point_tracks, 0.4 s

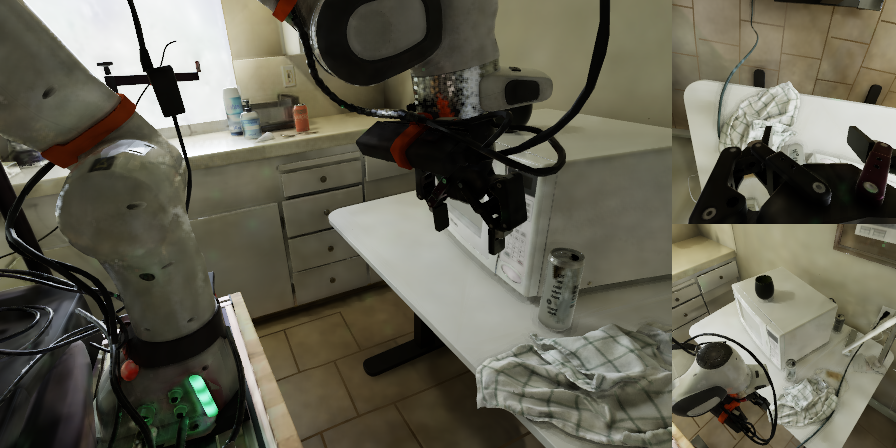R 174 21 474, 23 86 45, -49 -30 82, 88. Camera 516, -9 -90 -42
0: (460.9, 153.8, 0.420)
1: (503.1, 255.3, 0.430)
2: (438.1, 227.7, 0.518)

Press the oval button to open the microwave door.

0: (467.5, 162.8, 0.451)
1: (494.6, 248.4, 0.483)
2: (457.6, 233.2, 0.534)
